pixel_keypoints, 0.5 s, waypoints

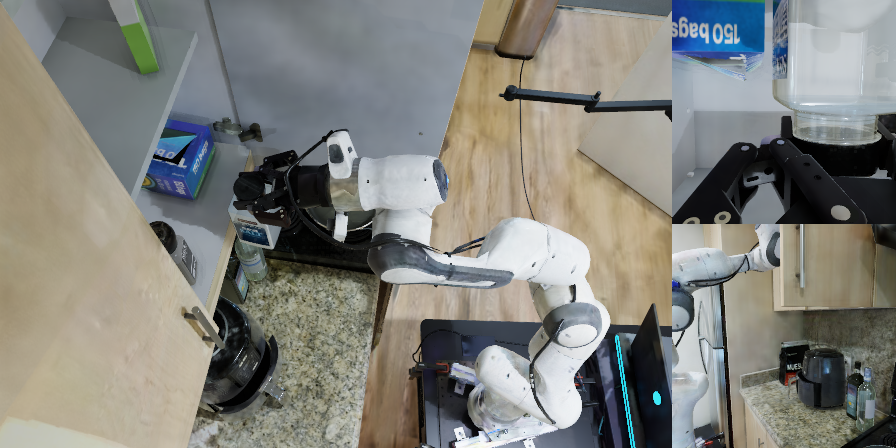R -163 -58 931, -96 4 28, -9 88 -46, 55. Camera 1602, 0 -46 -89

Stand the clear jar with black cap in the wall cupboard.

R469431477404424465400449484
